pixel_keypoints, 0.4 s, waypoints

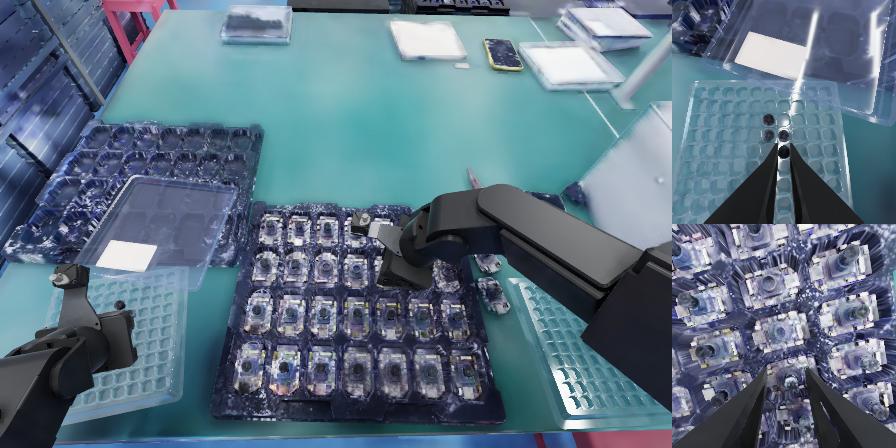R 84 77 536, -36 45 82, 26 -79 55, 43. L -320 151 477, -14 -3 99, 98 -15 13, 12. Camera 518, 3 -55 -83

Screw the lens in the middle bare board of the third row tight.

R593518491548585497554541491 L234703500298647499280651501
